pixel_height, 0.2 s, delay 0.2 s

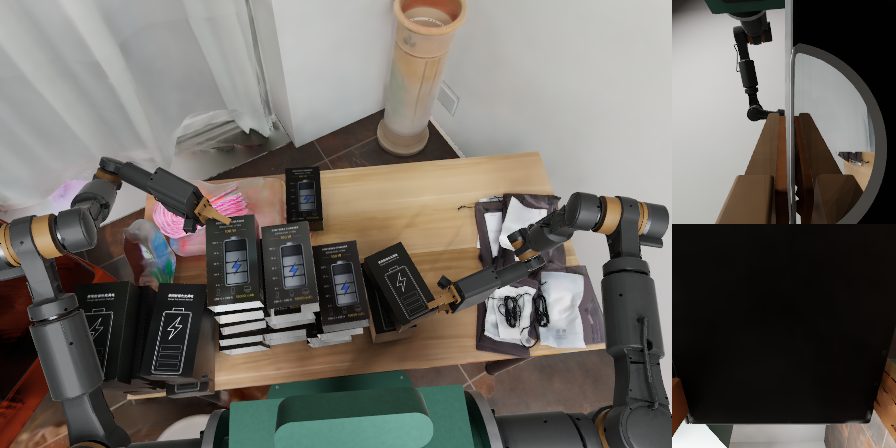R 209 1008 277, -92 0 -39, 0 100 0, 57. L -232 820 408, 89 7 -45, -2 99 10, 2. Camera 1162, -1 90 44, 100 1 0

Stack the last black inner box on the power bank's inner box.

R429310142500500500515 L227224327500500500540
